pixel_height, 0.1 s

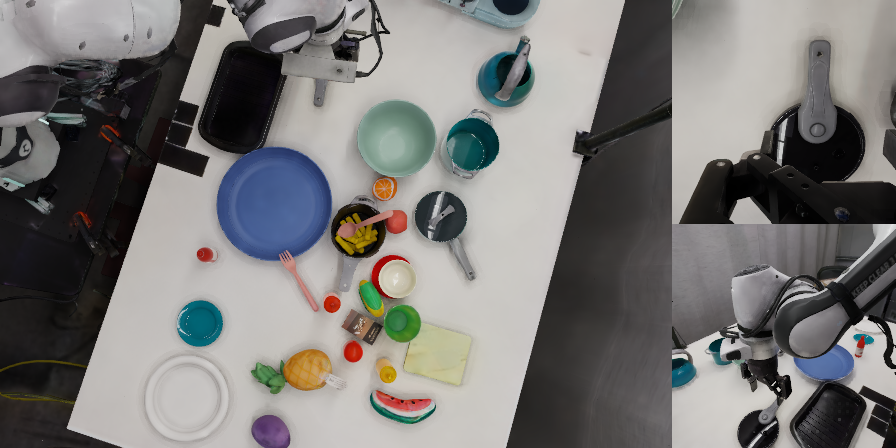R -19 1097 457, 0 100 0, -99 0 15, 87. Camera 1189, 1 99 10, 100 -1 0

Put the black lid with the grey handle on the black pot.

R321074069500499500463
